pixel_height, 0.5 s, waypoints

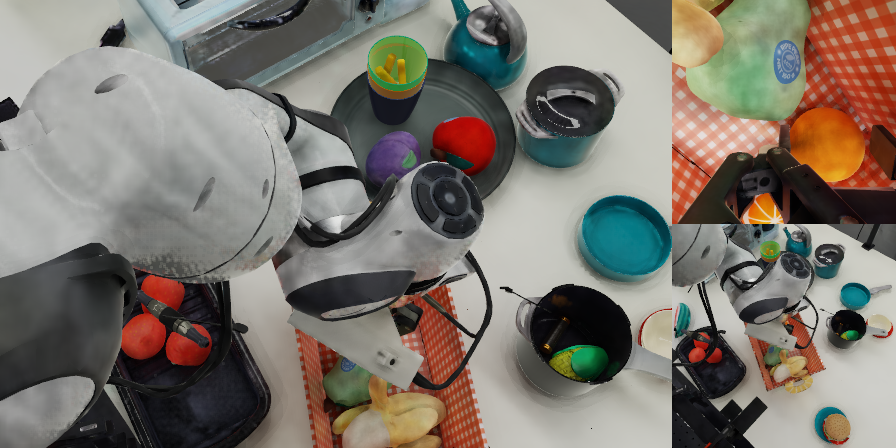R 8 920 352, -25 97 8, -86 -26 45, 62. Camera 960, 0 89 45, 100 0 0

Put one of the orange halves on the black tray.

R344312025501501496496
